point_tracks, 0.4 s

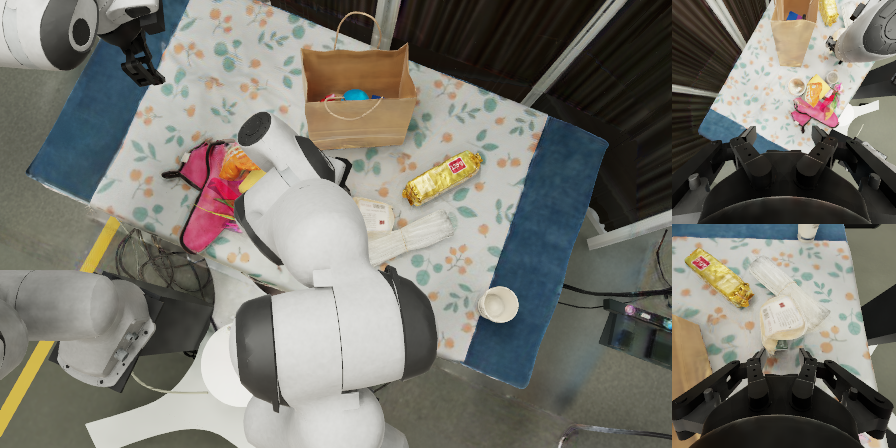R 6 -40 1209, 43 35 83, -37 91 -20, 52. L -302 -284 966, 18 16 97, 15 97 -19, 85. Camera 1248, -1 -19 -98
0: (312.5, 181.3, 1.109)
1: (345.0, 189.6, 1.216)
2: (332.6, 220.5, 1.202)
10: (117.2, 18.7, 0.849)
11: (159.0, 83.9, 0.956)
12: (153.5, 26.7, 0.975)

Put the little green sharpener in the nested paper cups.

0: (311.6, 179.2, 1.111)
1: (345.3, 186.3, 1.217)
2: (332.8, 217.4, 1.205)
10: (116.7, 19.1, 0.849)
11: (158.5, 84.3, 0.955)
12: (153.1, 27.1, 0.975)
